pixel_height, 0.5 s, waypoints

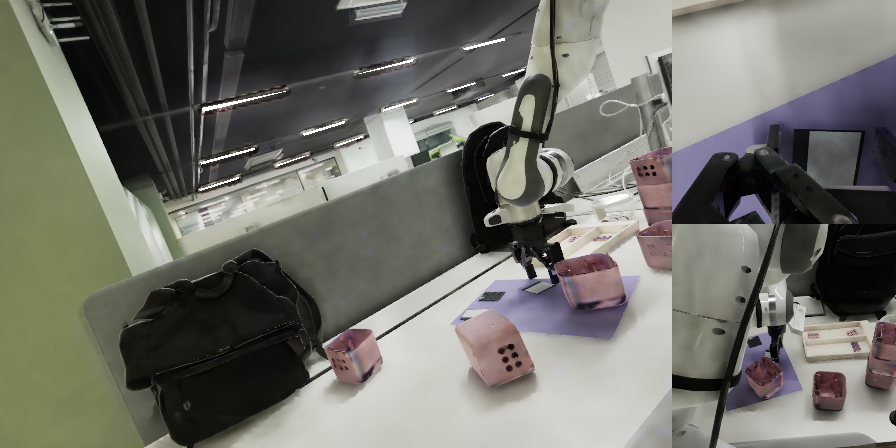R 423 382 835, 0 100 0, 22 0 -98, 66. Camera 399, -3 7 100, 93 36 0

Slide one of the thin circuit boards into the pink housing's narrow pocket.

R546283007500501499499
